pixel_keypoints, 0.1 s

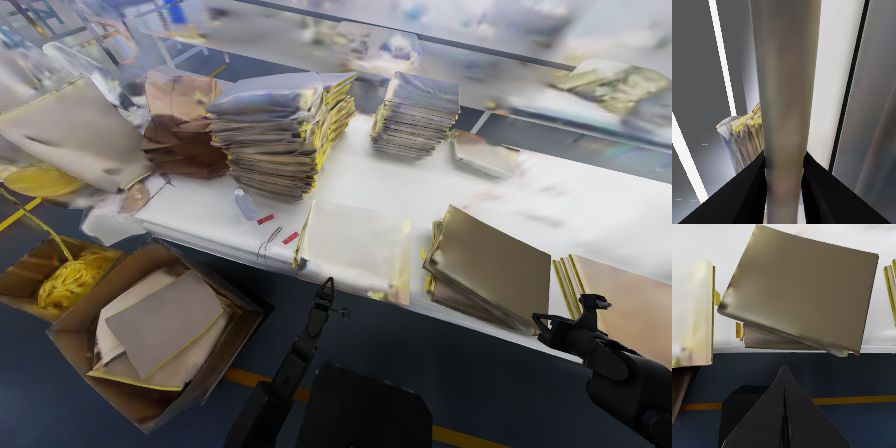R 520 242 495, 8 -6 99, 96 27 -6, 0. L -21 216 726, 32 -83 46, -7 46 88, 27. Base. Camera 810, 9 -50 -86

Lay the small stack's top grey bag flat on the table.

R759690500 L485636528496589511497587545 B500500500
